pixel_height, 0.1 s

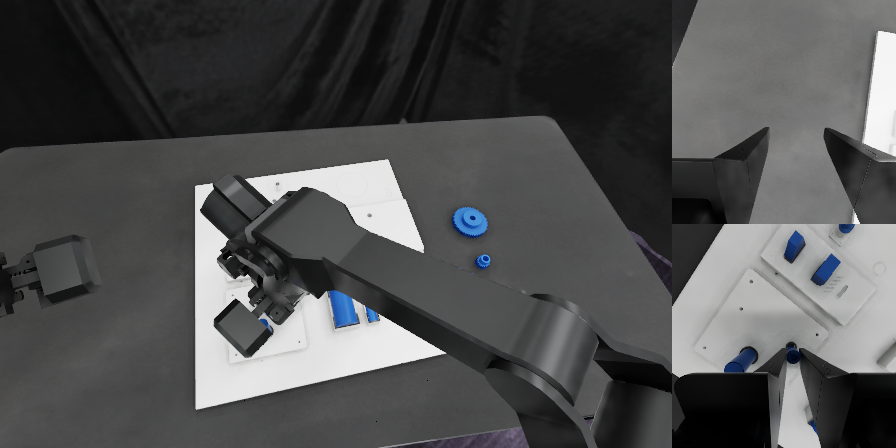R -59 487 176, -16 98 13, 64 0 77, 9. L -340 400 149, -16 90 40, 93 0 38, 50. Camera 537, 3 85 53, 100 -4 0

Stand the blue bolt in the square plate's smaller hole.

R283298047500500500494 L035290137500500500501
